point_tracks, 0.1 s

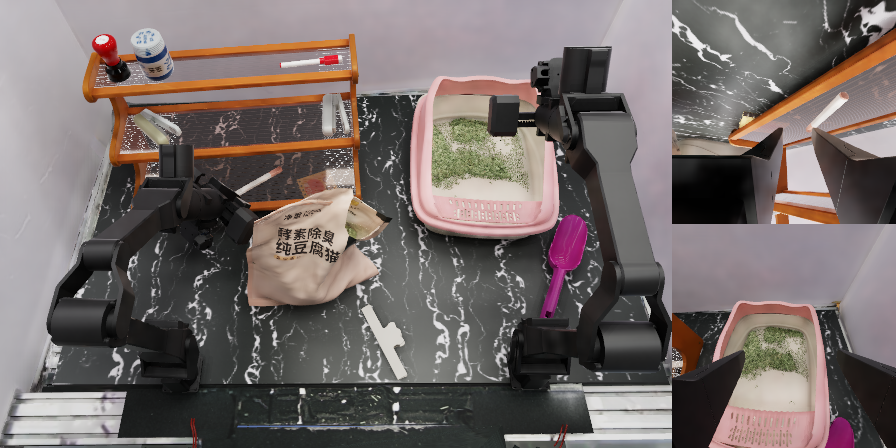R 332 -190 876, 4 -34 94, 100 0 -5, 86. L -188 -43 1051, 47 -6 88, -73 -59 35, 26. Camera 951, -4 -53 -85
0: (562.9, 120.7, 0.763)
1: (504.5, 109.9, 0.878)
2: (569.7, 108.9, 0.873)
10: (198.9, 203.8, 0.946)
11: (233.7, 195.8, 1.059)
12: (248.9, 209.0, 1.043)

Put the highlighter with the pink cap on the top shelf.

0: (563.0, 120.9, 0.763)
1: (504.5, 109.8, 0.878)
2: (569.7, 108.9, 0.873)
10: (196.2, 214.6, 0.957)
11: (230.3, 206.8, 1.071)
12: (246.0, 218.4, 1.054)
